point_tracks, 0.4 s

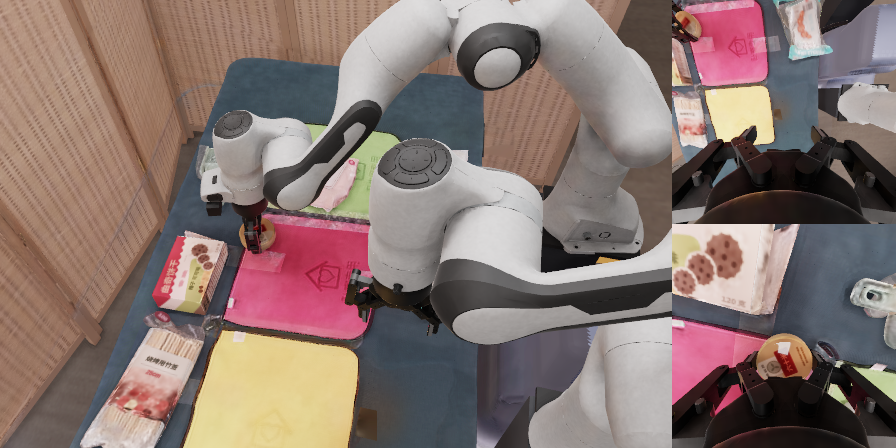R -173 23 1268, 2 60 80, -6 -80 60, 75. L 88 138 821, 4 60 80, 97 18 -18, 85. Camera 1036, -1 -60 -80
0: (249.6, 199.7, 1.172)
1: (256.5, 252.5, 1.239)
2: (257.5, 217.1, 1.296)
10: (402.9, 276.5, 0.726)
11: (435.1, 329.2, 0.812)
12: (361.9, 313.9, 0.830)

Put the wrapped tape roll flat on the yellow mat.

0: (249.8, 198.4, 1.163)
1: (257.2, 244.0, 1.242)
2: (257.4, 223.4, 1.275)
10: (405.0, 281.3, 0.721)
11: (437.2, 333.8, 0.808)
12: (363.6, 318.3, 0.826)
